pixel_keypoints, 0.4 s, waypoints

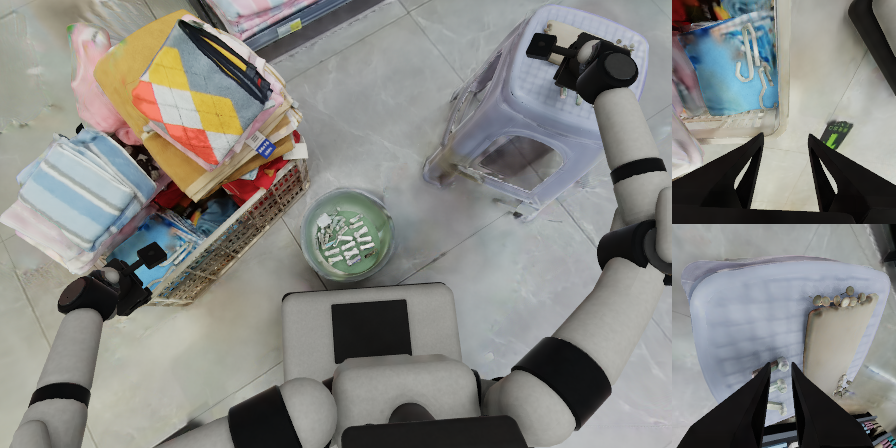R 488 -315 835, 15 -10 98, 39 -91 -16, 23. L -429 148 855, 0 28 96, 71 68 -20, 50. Camera 1249, 0 -22 -98

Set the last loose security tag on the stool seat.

R726276349692319373705282370 L274590500315620499294582501
